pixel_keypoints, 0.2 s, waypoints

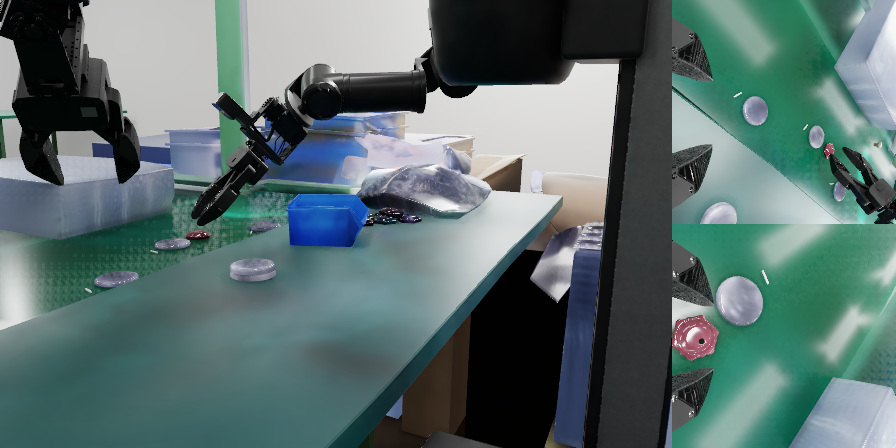R -263 -10 1167, -66 75 -10, -38 -21 90, 58. L -286 -53 715, -15 54 83, 98 -5 21, 60. Camera 257, 0 -98 -22

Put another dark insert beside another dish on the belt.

R405412498368489495360476500 L236326500295432501218435499
